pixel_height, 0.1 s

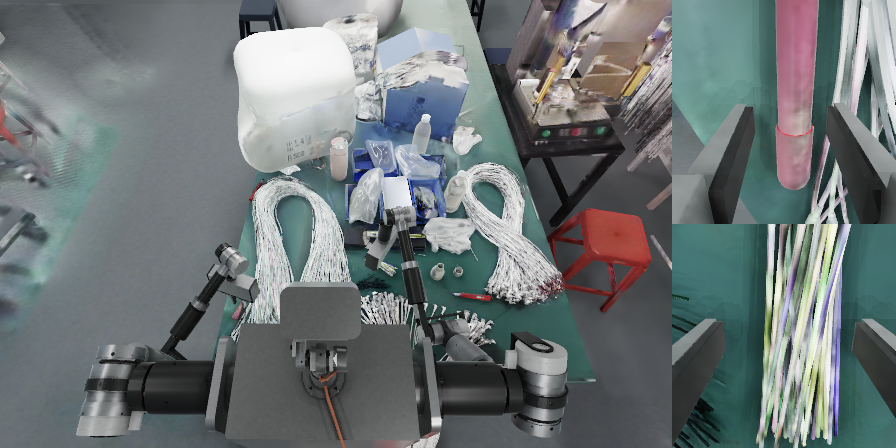R 154 1272 666, 0 100 -1, 52 1 85, 50. L -331 1267 512, -4 99 -13, 94 -1 -35, 30. Camera 1301, 0 84 55, 100 0 0

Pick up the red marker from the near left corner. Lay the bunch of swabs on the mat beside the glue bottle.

R380263026500500499499 L239303031500500500501
